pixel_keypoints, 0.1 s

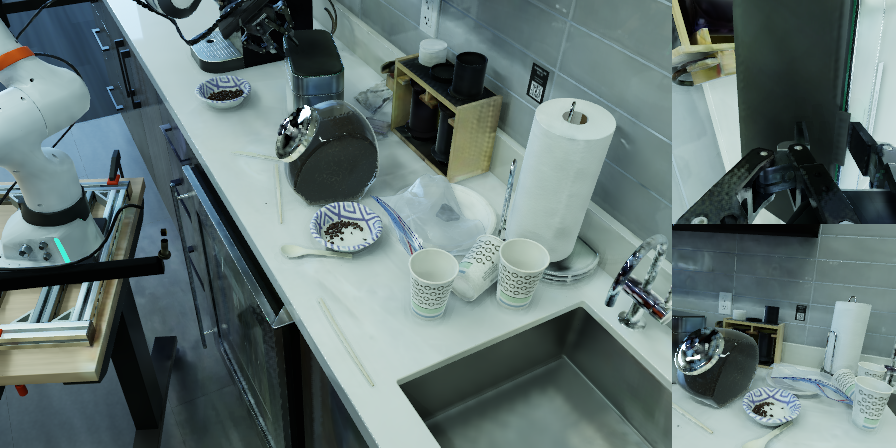R -113 -416 1539, 64 51 58, -75 57 32, 36. Camera 921, 0 -76 -65

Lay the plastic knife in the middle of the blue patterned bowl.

R411186499455228500440249499
